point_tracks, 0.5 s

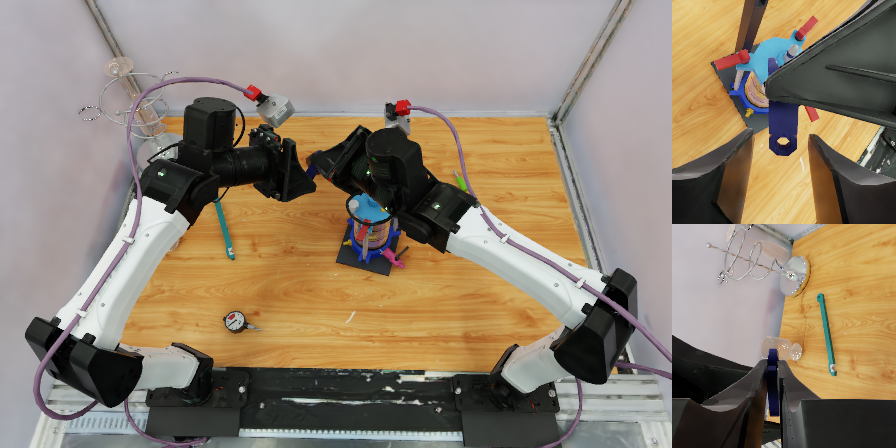R -25 -112 776, -53 -56 64, 60 28 75, 8. L -56 -79 778, 78 -18 60, 61 45 -65, 37. Camera 962, -2 -50 -86
0: (361.2, 195.1, 0.699)
1: (316.5, 156.1, 0.765)
2: (326.7, 162.3, 0.786)
10: (240.9, 187.4, 0.706)
11: (313.2, 184.5, 0.760)
12: (294.8, 172.1, 0.797)

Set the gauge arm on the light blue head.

0: (361.2, 195.1, 0.699)
1: (318.0, 157.0, 0.768)
2: (325.3, 161.4, 0.783)
10: (240.4, 186.6, 0.705)
11: (306.6, 179.5, 0.771)
12: (300.1, 175.1, 0.784)
